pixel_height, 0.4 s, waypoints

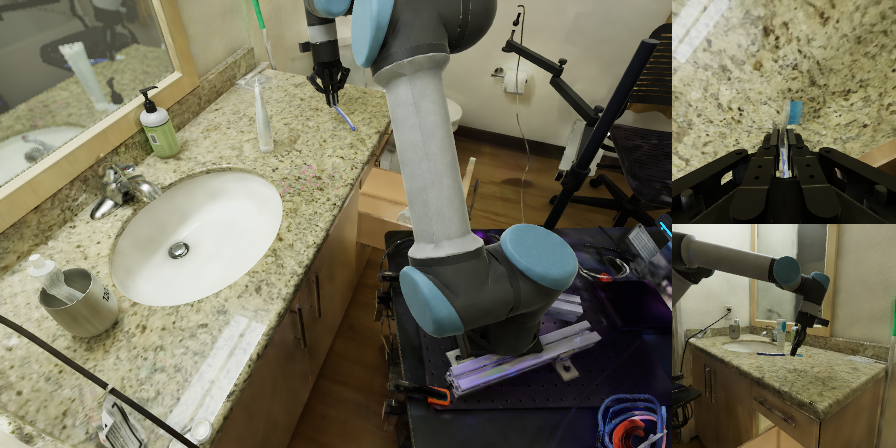R -11 548 984, 14 95 -28, 90 0 44, 6. Camera 618, 0 74 67, 100 0 0

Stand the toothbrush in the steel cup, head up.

R302084158532480518494
